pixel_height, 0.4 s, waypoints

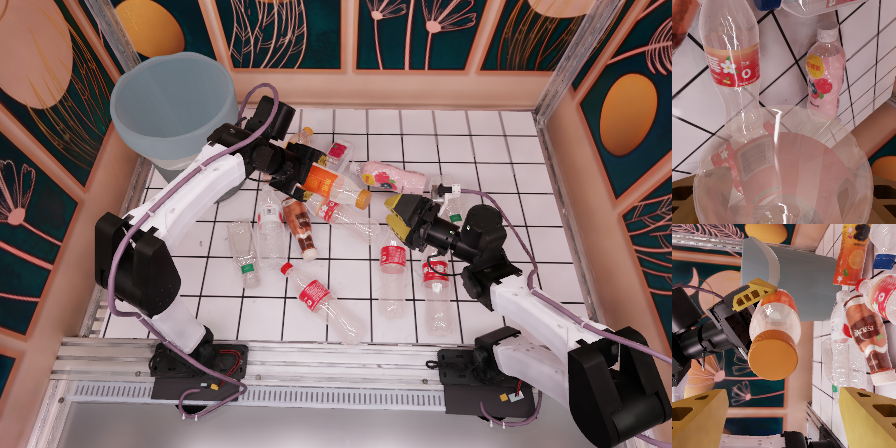R 103 691 410, -84 9 53, 13 99 4, 62. L -51 704 502, 53 81 26, 42 -52 75, 57. Camera 903, -1 87 48, 100 1 0

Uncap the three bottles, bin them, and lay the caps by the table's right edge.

R380199228506506502512 L315178200500500500497
